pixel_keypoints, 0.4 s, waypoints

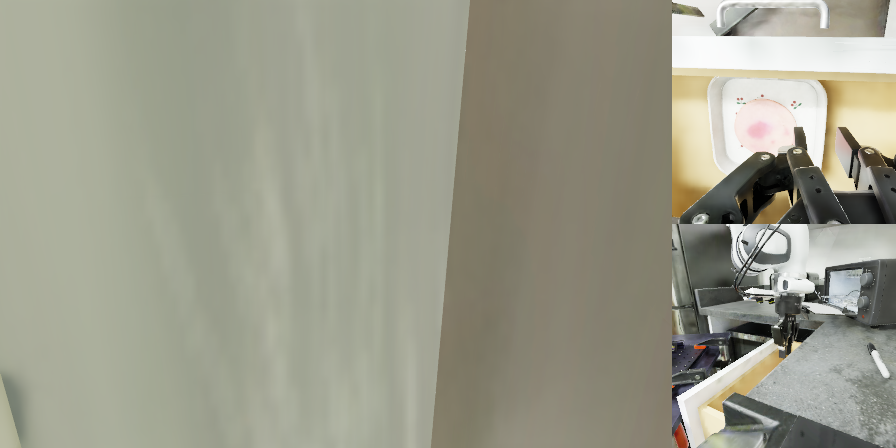R 29 164 966, 16 87 47, -98 21 -6, 30. Camera 546, 0 -88 -47

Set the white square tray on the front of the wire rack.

R501658567533753559496765559
